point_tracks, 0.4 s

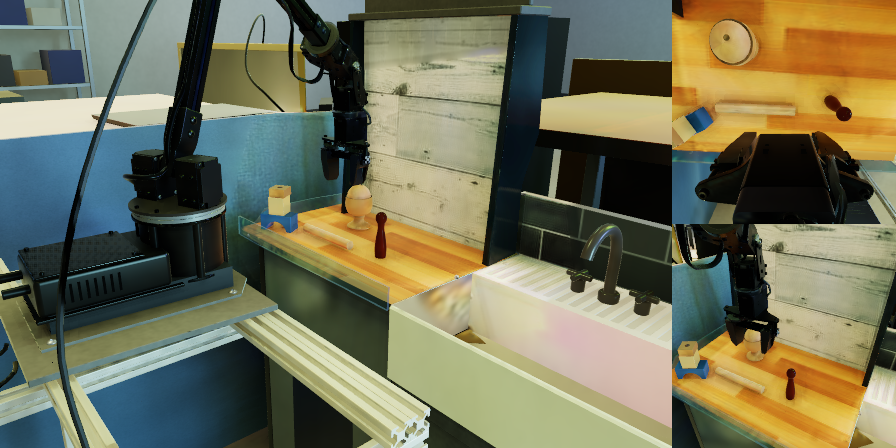R 14 -78 872, 1 95 32, 68 23 -70, 52. Camera 324, 0 -95 -32
0: (344.4, 96.3, 0.835)
1: (329.4, 170.9, 0.898)
2: (361.1, 178.4, 0.847)

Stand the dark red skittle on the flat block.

0: (374.4, 102.1, 0.806)
1: (360.1, 177.8, 0.874)
2: (388.4, 187.8, 0.815)
